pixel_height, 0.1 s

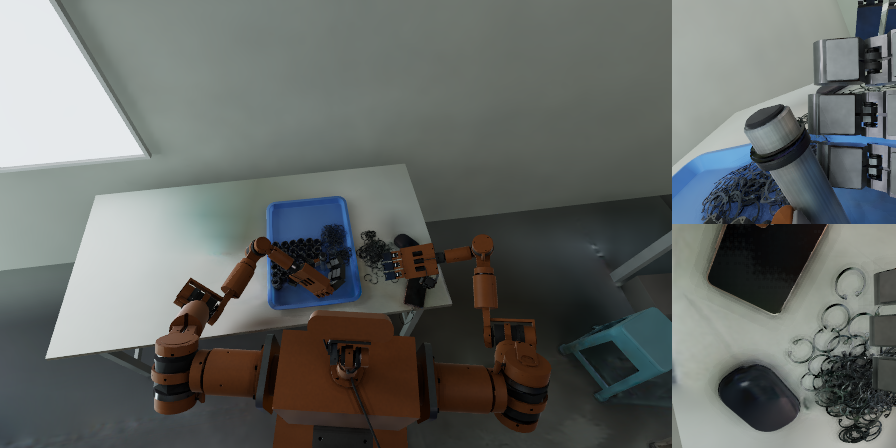R 318 1326 645, 41 87 27, 64 -7 -77, 86, tips -130 -42 140, -190 -137 125, -167 -169 125, -141 -194 112. L -49 1333 711, 23 10 97, 96 -20 -21, 26, tips -135 63 125, -126 99 122, -98 121 122, -74 144 110. Camera 1399, 0 83 56, 100 0 0

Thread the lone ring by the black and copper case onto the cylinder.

R414275074500498500499t500499500i500500500m501501500r501501500 L325263063500500500499t500499501i500500500
